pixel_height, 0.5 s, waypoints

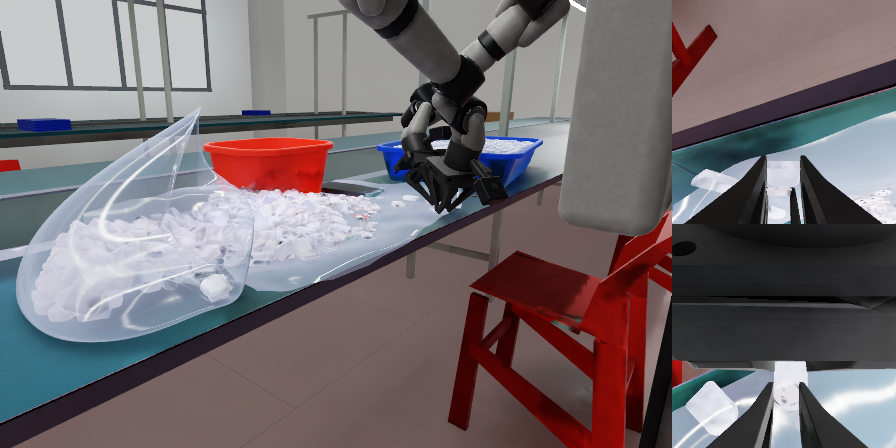R 194 189 851, 26 78 -57, -91 0 -42, 16. L 203 198 823, -15 93 34, -91 1 -42, 21. Camera 213, 0 27 96, 100 0 0

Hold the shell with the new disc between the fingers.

R435197026500500500515 L444206015500500500493
